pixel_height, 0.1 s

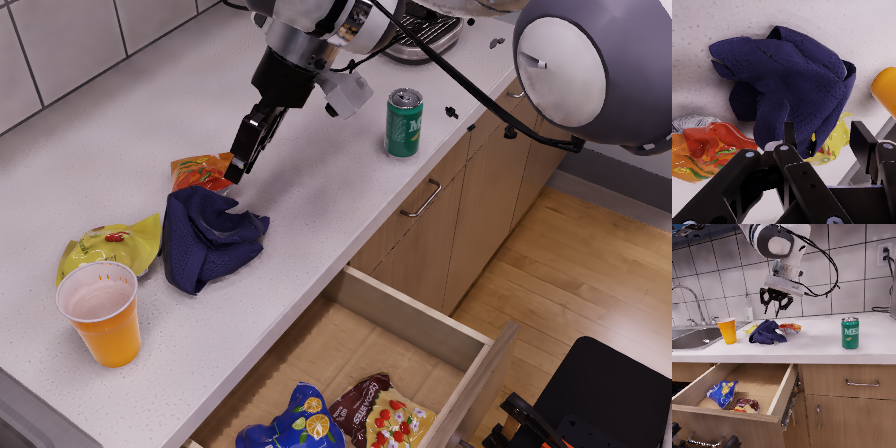R -127 624 727, -46 84 -28, -18 -40 -90, 44. Camera 949, 0 71 71, 100 0 0

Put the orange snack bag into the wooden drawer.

R215157320506492501499
